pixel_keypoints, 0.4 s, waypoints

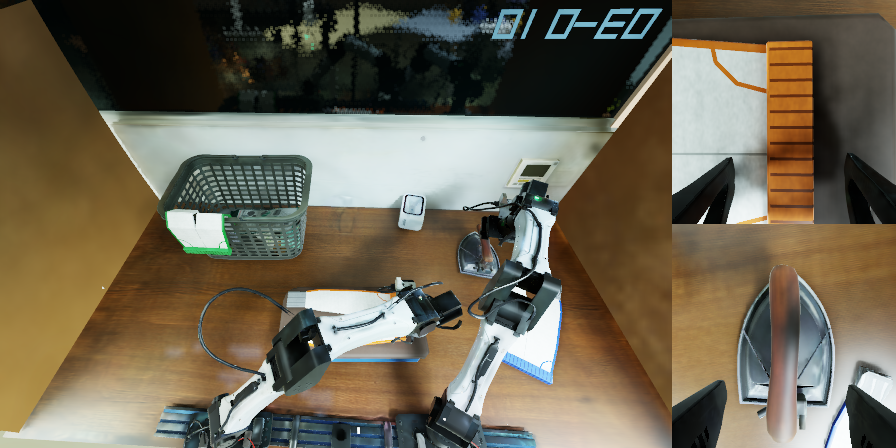R 496 37 891, 10 29 95, 98 15 -14, 76. L 172 258 789, -1 25 97, 100 1 1, 67. Camera 862, -2 -65 -76

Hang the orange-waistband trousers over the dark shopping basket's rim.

R676501503639515503674522502 L572645501569640500553640501
